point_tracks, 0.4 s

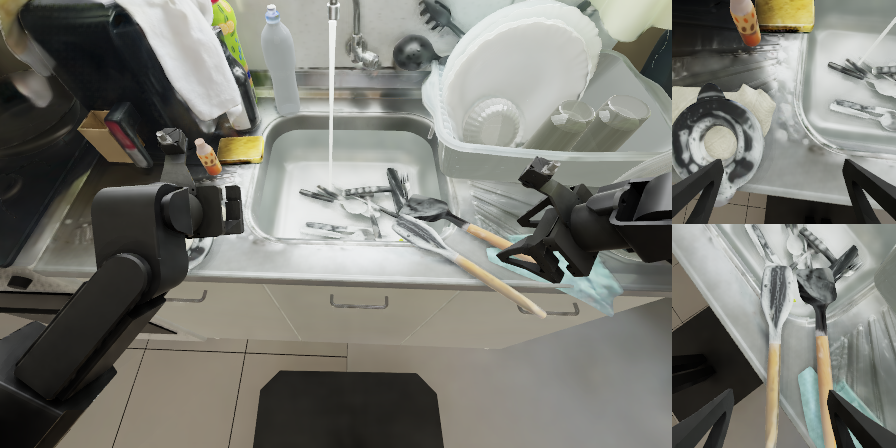R 265 22 438, -35 19 92, 63 -68 38, 72. L -203 -18 472, -4 -5 100, 100 -8 3, 93. Base. Camera 649, -1 -50 -86
0: (615.6, 223.2, 0.328)
1: (503.6, 261.6, 0.420)
2: (528.7, 217.9, 0.455)
10: (168.0, 213.7, 0.352)
11: (243.8, 209.9, 0.474)
12: (171.6, 215.3, 0.470)
base: (0.000, 0.000, 0.000)

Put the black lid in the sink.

0: (607.5, 225.8, 0.333)
1: (500.7, 260.6, 0.429)
2: (523.8, 221.2, 0.459)
10: (172.1, 214.5, 0.360)
11: (247.5, 215.1, 0.478)
12: (182.4, 217.9, 0.481)
